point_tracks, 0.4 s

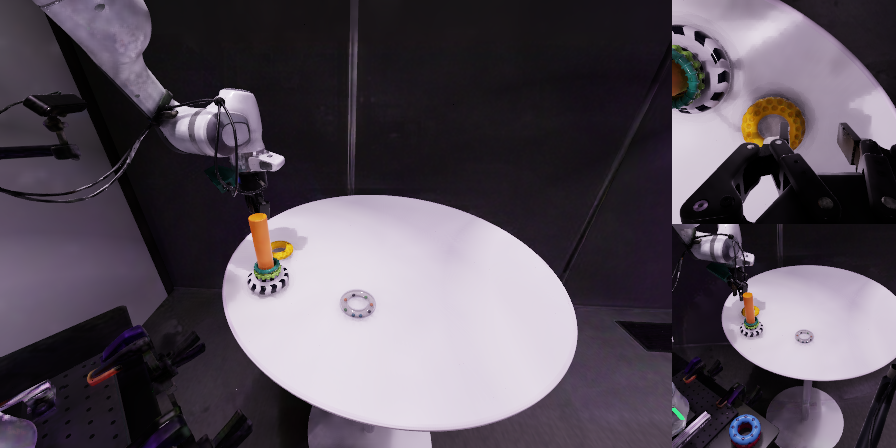R -222 0 749, 0 87 49, -57 -40 72, 46. Camera 454, -1 -88 -48
0: (253.2, 185.2, 0.691)
1: (264.2, 228.8, 0.726)
2: (255.9, 219.8, 0.773)

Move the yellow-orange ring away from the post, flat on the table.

0: (266.1, 187.9, 0.709)
1: (274.5, 230.8, 0.741)
2: (269.3, 221.2, 0.793)
